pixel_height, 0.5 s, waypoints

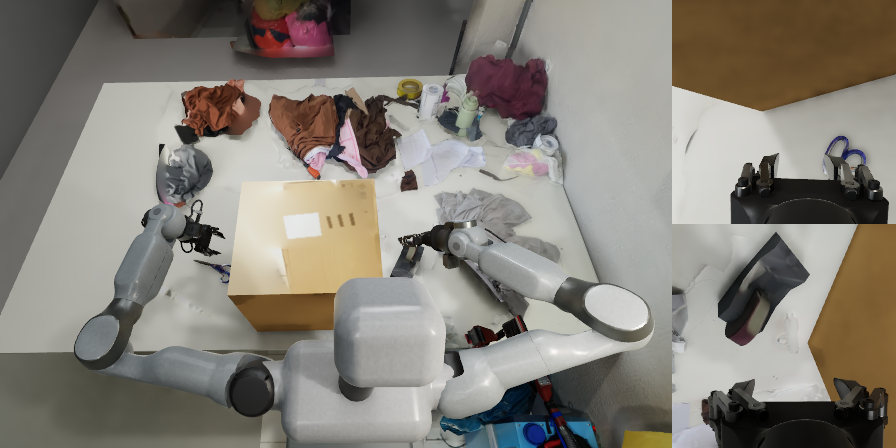R 234 1120 591, -31 82 49, -94 -17 -30, 89. L -422 1158 583, 27 94 22, -19 27 -94, 54. Camera 1352, -1 87 50, 100 2 0

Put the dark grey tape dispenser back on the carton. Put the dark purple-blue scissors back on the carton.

R409254159480564488501 L216258104485509542501
